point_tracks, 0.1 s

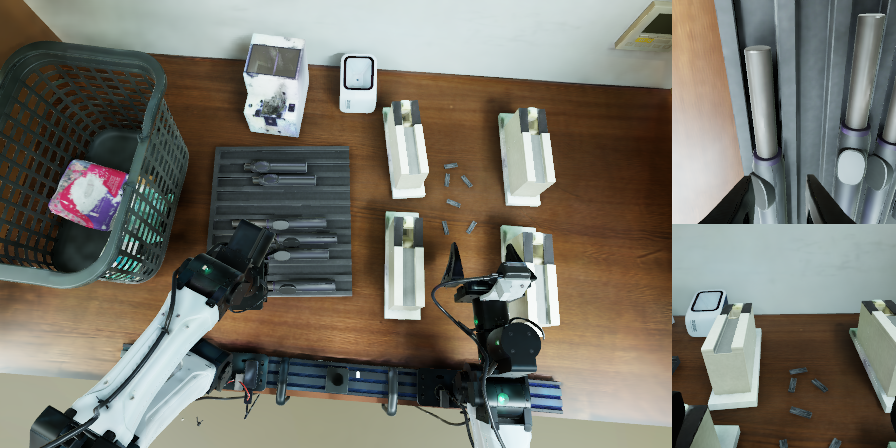R 265 48 733, 0 -93 37, 100 2 7, 99. L -157 114 809, 5 12 99, 2 -99 12, 24. Camera 897, 1 -30 -95
0: (491.9, 317.7, 0.688)
1: (450.0, 249.8, 0.729)
2: (514.1, 251.1, 0.737)
10: (240.4, 282.2, 0.690)
11: (257.8, 270.0, 0.812)
12: (256.9, 292.2, 0.806)

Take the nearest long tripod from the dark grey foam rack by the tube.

10: (242.0, 283.2, 0.702)
11: (259.0, 273.5, 0.824)
12: (258.6, 295.6, 0.816)
